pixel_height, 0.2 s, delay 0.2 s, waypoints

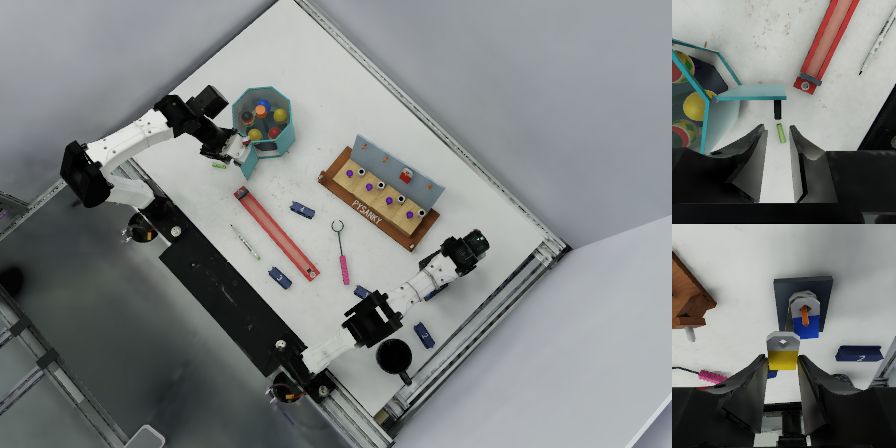R 248 1406 173, 2 100 1, 52 0 -86, 29. L -288 1338 487, 49 83 -26, -43 -3 -90, 25. Camera 1487, 0 98 22, 100 0 0

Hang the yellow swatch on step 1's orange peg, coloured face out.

R410245109518490479471 L230157149501500500501
